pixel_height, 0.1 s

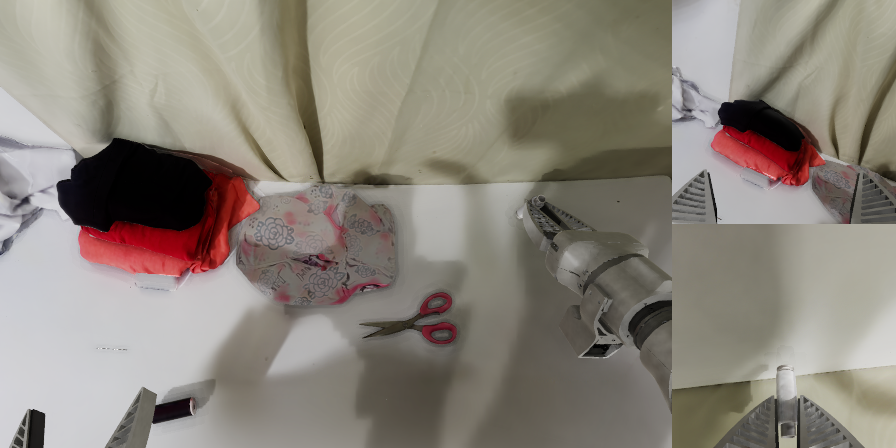R 308 561 234, -4 65 76, -100 -7 1, 17. L -229 446 -27, -3 37 93, 94 -30 16, 119. Camera 629, 2 94 35, 100 -2 0

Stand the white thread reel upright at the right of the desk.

R548217059499498491493
